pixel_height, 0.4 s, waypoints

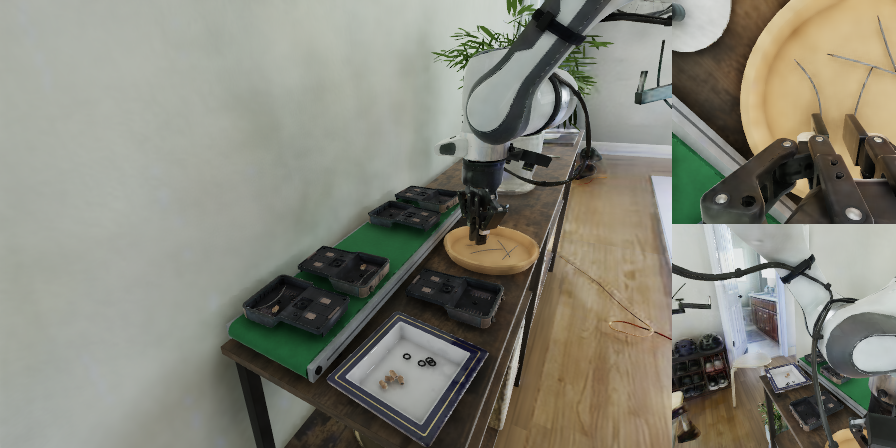R 267 359 672, 1 100 -3, 22 -3 -97, 20. Camera 390, -3 42 91, 100 7 0

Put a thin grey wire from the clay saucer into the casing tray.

R475240020503502501500
